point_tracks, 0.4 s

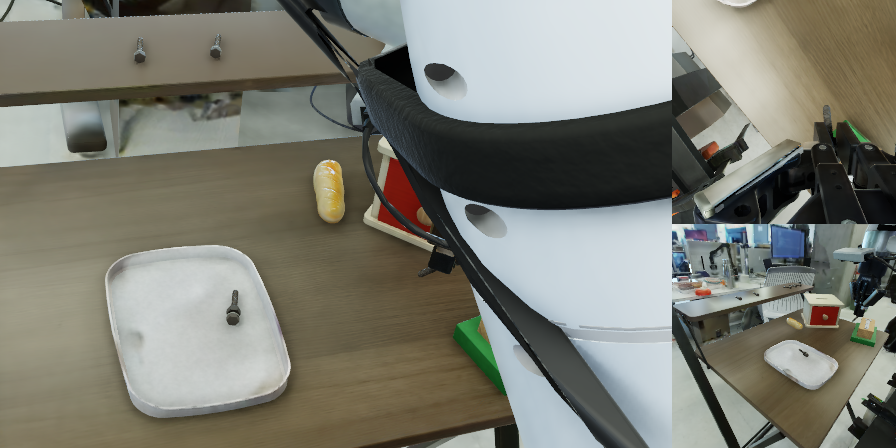R 95 26 874, -19 77 61, 28 -55 78, 13. Camera 690, 15 -76 -63
0: (482.6, 142.2, 0.800)
1: (440.4, 264.3, 0.861)
2: (447.7, 242.7, 0.887)

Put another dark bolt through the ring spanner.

0: (501.8, 115.1, 0.830)
1: (516.1, 234.0, 0.892)
2: (516.0, 220.4, 0.908)
